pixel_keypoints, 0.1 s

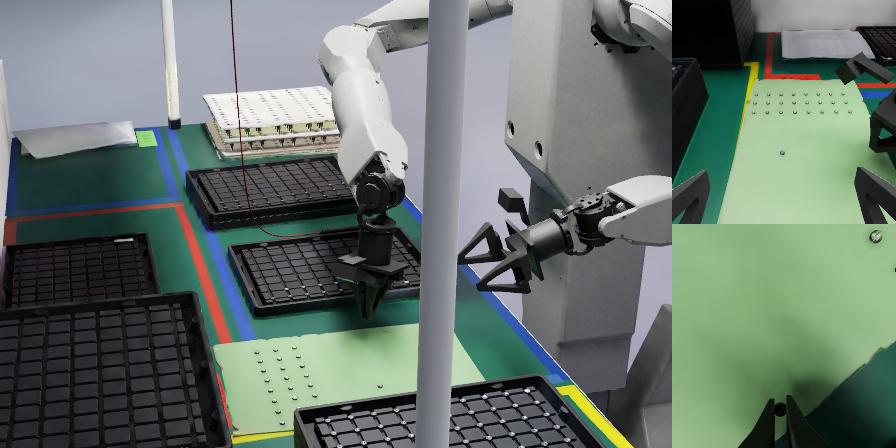R 54 149 1792, -10 97 23, -85 -20 48, 8. L 212 73 1638, -92 38 -8, -23 -38 90, 89. Camera 891, 0 -92 -39

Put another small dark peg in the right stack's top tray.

R534513520532616520521611519 L707526499625549497649591500
